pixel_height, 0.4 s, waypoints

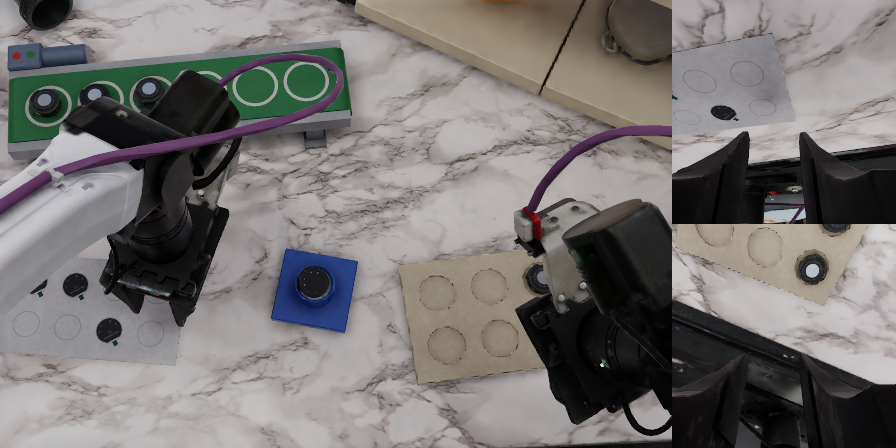R 219 737 143, -16 95 28, 87 0 50, 43. L -156 801 221, -2 100 -4, 96 1 -28, 37. Camera 853, 1 94 35, 100 -1 0

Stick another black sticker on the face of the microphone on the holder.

R580371117500500500501 L105313031504475498499
